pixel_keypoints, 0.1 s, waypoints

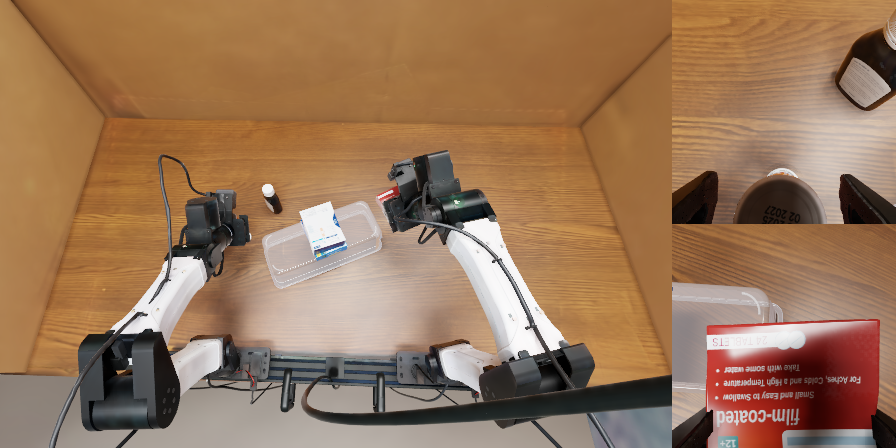R 143 -38 736, -21 -8 97, 89 -42 16, 64. L -264 -6 845, 0 -28 96, 100 -1 -1, 58. Camera 874, -2 -41 -91

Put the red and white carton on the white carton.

R555481470521484478552465473 L383519500416496500383497500
